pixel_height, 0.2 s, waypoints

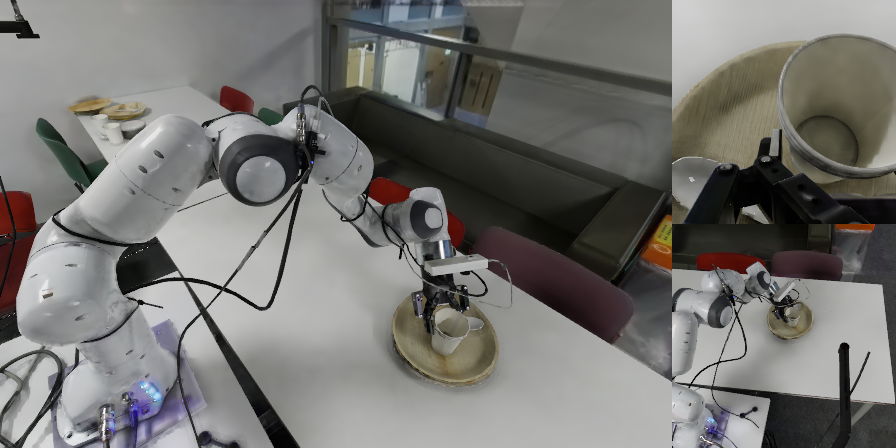R 280 688 462, 15 71 -69, -98 0 -21, 72. Camera 759, 2 62 78, 100 -3 0

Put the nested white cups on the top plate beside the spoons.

R445330073499500499516
